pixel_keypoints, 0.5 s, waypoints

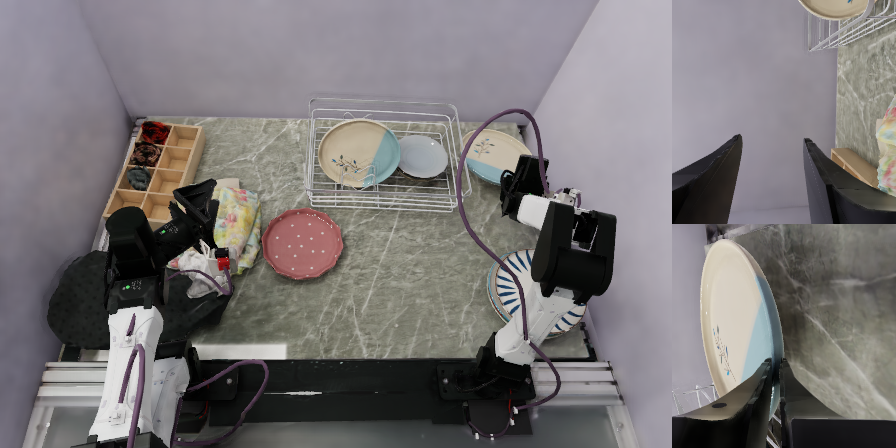R 448 -97 1117, 47 -21 86, -5 96 26, 9. L -227 -51 821, 69 -53 50, -4 65 76, 50. Camera 964, 4 -51 -86

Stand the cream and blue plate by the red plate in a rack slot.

R679441466686422468685433467 L322510500382476498376441503
